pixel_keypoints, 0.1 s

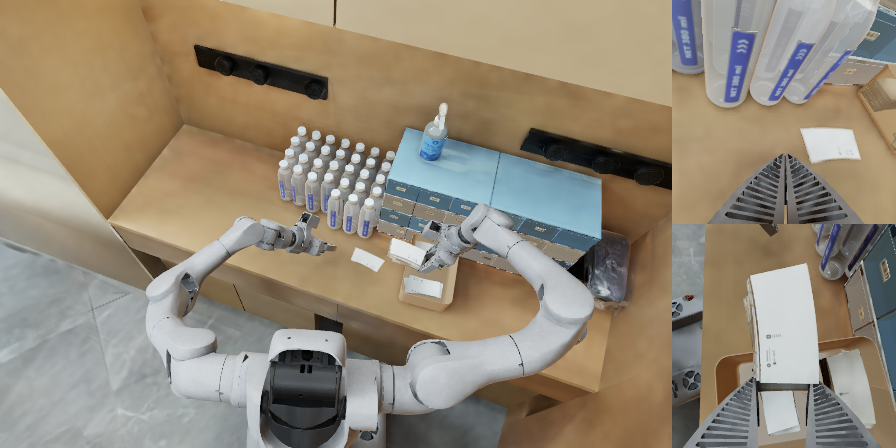R 291 129 1362, -30 41 86, 41 -76 51, 56. L -7 85 1492, 58 17 80, 75 27 -60, 0. Camera 1351, 3 -54 -84

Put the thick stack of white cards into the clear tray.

R618543494595574496600550492 L477529500
